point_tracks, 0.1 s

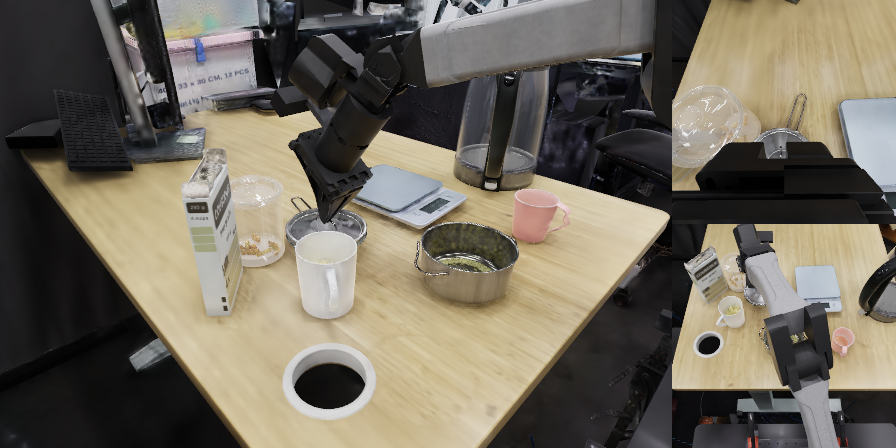R -14 -11 618, -41 49 77, 73 -34 60, 2. Camera 348, -2 -87 -49
0: (364.3, 167.9, 0.525)
1: (321.1, 218.9, 0.611)
2: (332.2, 213.9, 0.624)

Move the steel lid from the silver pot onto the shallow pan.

0: (364.5, 172.0, 0.525)
1: (322.7, 222.7, 0.612)
2: (332.8, 218.1, 0.624)
